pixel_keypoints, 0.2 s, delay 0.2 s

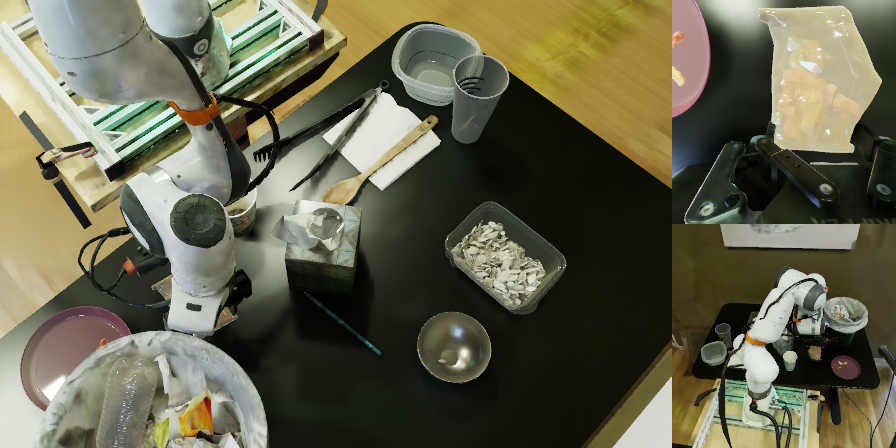R -207 161 1175, -11 48 87, 80 -47 36, 80. Camera 1168, 0 -46 -89

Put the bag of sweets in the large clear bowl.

R371597494360654503391624490
